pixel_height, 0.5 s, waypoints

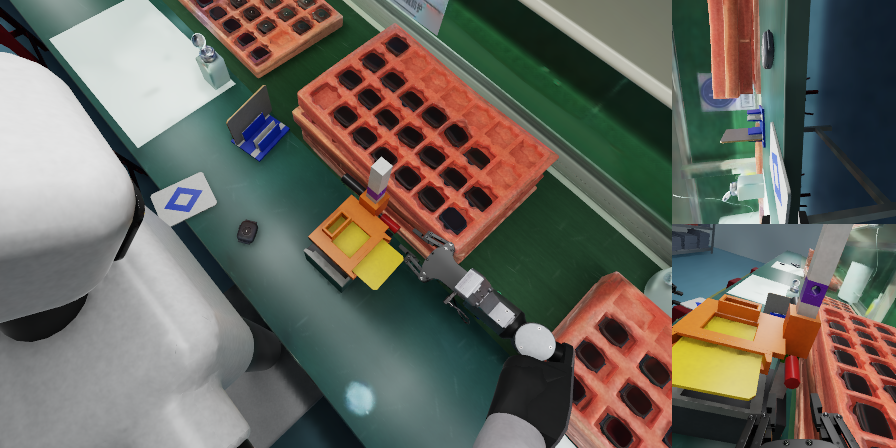R 146 697 216, -69 16 71, 66 -26 70, 32. L -431 839 296, 61 16 77, -9 99 -13, 27. Camera 851, 0 94 34, 100 0 0

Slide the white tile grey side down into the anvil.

R413243154500500500501 L161221004500501501499
